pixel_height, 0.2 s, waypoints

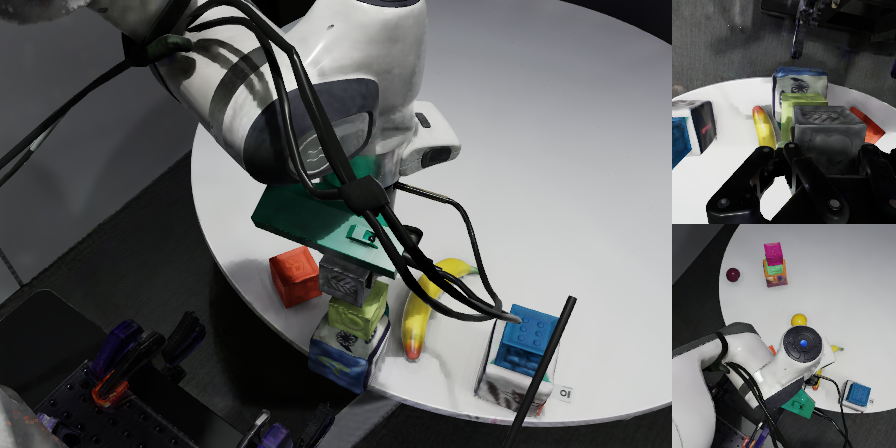R 17 583 422, -4 100 0, -90 -3 43, 45. Camera 754, 0 77 64, 100 0 0

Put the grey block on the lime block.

R361275162500499496459
